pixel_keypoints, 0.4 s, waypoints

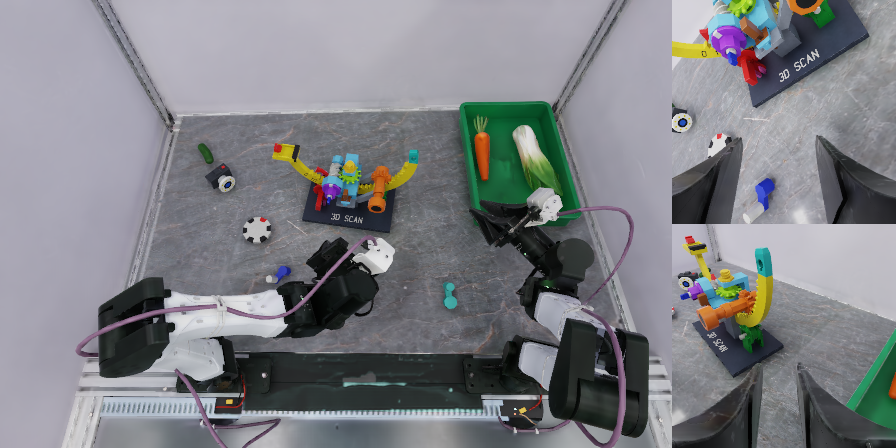R 293 -34 856, -64 -72 26, 77 -58 28, 24. L 7 58 882, 22 -64 74, 75 59 29, 57. Camera 948, -4 -48 -88

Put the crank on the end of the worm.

R688540500638483501650466499 L459605467480573494452534489
